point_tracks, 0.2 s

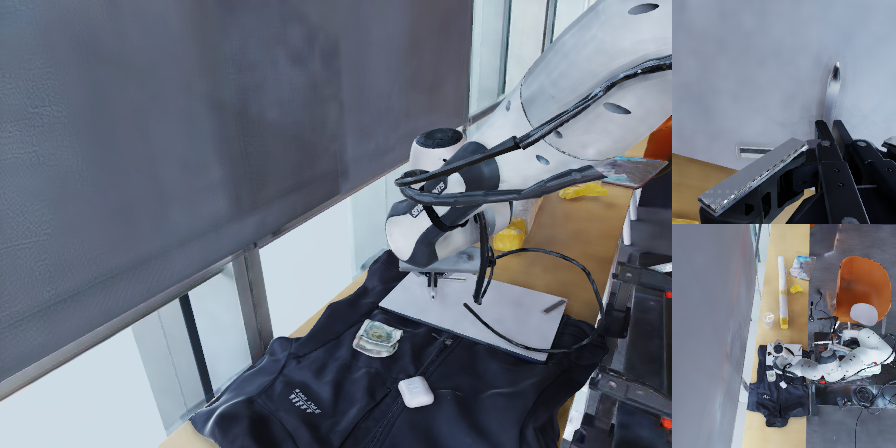R 194 113 878, 13 71 69, -98 0 19, 6. Camera 514, -7 -91 -41
0: (433.8, 239.6, 0.794)
1: (438.9, 280.5, 0.875)
2: (425.5, 280.2, 0.880)

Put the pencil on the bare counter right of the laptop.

0: (438.6, 222.3, 0.784)
1: (442.3, 265.6, 0.864)
2: (432.0, 265.3, 0.868)
